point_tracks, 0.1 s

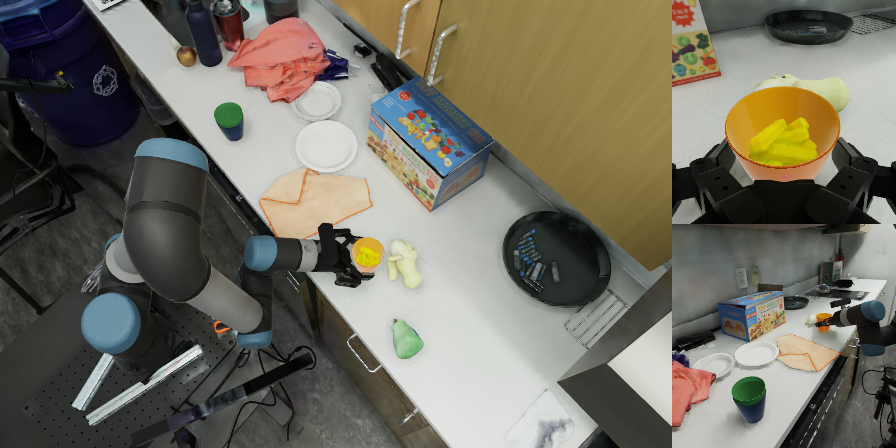R 76 85 1166, 87 8 49, 17 88 -44, 85. Camera 1120, 0 -45 -89
0: (324.2, 256.2, 1.107)
1: (362.8, 239.4, 1.189)
2: (371.4, 278.2, 1.143)

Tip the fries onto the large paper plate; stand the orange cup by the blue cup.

0: (324.3, 254.5, 1.101)
1: (365.1, 244.4, 1.173)
2: (370.4, 268.6, 1.144)
